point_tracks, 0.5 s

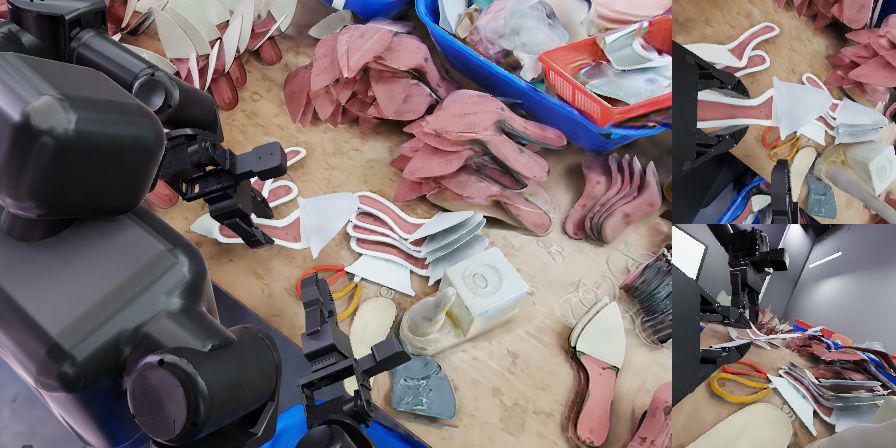R -35 101 1060, -19 -79 58, 43 46 77, 21. L -125 9 1113, 40 46 79, 8 85 -53, 48. Camera 1038, 0 -54 -84
0: (328.1, 348.0, 0.990)
1: (309.4, 279.0, 1.044)
2: (320.7, 288.5, 1.076)
10: (230.0, 196.0, 1.018)
11: (266.3, 245.8, 1.095)
12: (265.6, 213.3, 1.131)

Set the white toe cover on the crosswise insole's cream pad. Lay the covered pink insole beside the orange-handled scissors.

0: (331.0, 363.1, 0.965)
1: (311.5, 291.7, 1.019)
2: (323.1, 301.2, 1.052)
10: (226.1, 221.9, 1.047)
11: (271.9, 251.6, 1.135)
12: (262.5, 230.0, 1.159)
